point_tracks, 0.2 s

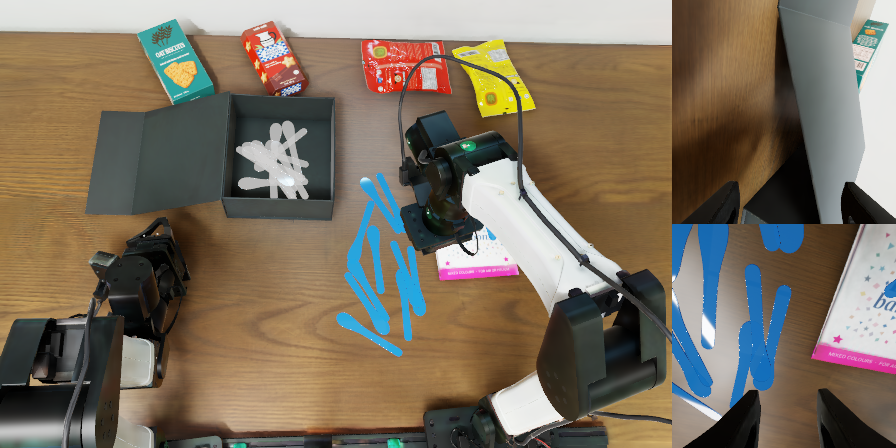R 144 26 867, -4 39 92, 94 -30 17, 28. L -269 16 905, -3 -68 73, -13 -72 -68, 48. Camera 924, 7 -34 -94
0: (447.8, 208.3, 0.757)
1: (415.9, 245.5, 0.863)
2: (444.7, 236.0, 0.871)
10: (151.3, 291.8, 0.817)
11: (159.9, 218.6, 0.882)
12: (173.9, 248.9, 0.927)

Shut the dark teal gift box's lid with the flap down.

0: (453.2, 208.8, 0.746)
1: (418.6, 244.2, 0.854)
2: (447.9, 235.0, 0.862)
10: (153.2, 289.3, 0.820)
11: (160.5, 216.7, 0.885)
12: (174.6, 246.5, 0.931)
